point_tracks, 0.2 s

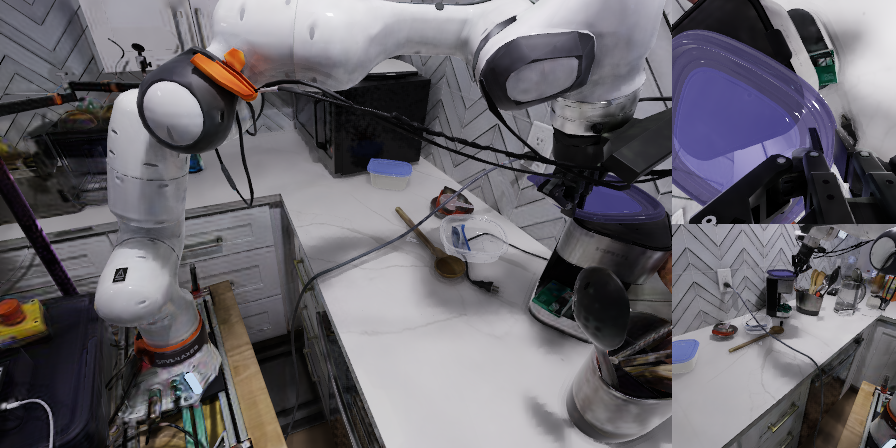R 391 -28 545, 35 67 66, -85 53 -9, 15. Camera 582, -1 -82 -57
0: (582.7, 147.5, 0.466)
1: (580.9, 201.6, 0.546)
2: (564.2, 212.7, 0.543)

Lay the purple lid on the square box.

0: (585.1, 145.8, 0.464)
1: (579.4, 202.8, 0.544)
2: (569.8, 209.1, 0.542)
